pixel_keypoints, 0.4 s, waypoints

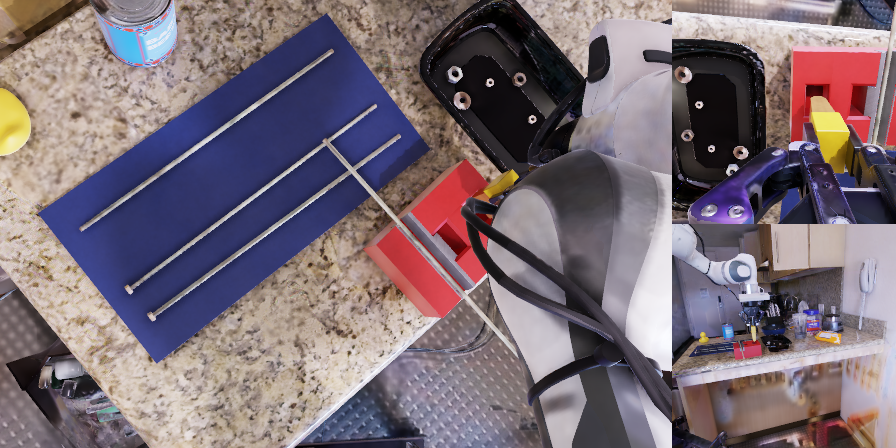R 163 -27 618, -19 11 98, -71 67 -21, 23. Camera 708, 19 -11 -98

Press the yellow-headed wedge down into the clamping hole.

R715493480656505480641527488
